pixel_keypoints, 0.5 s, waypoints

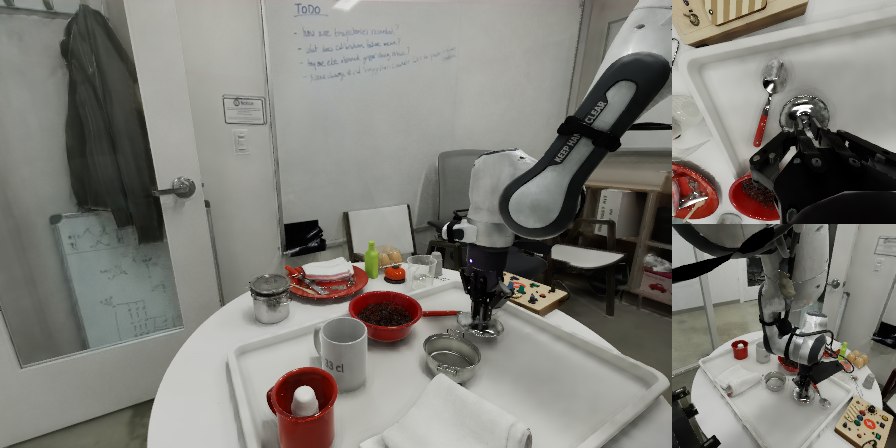R 311 194 646, 3 96 26, 30 24 -92, 16. Camera 415, -3 -97 -25

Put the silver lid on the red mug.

R645506398635592388644598413
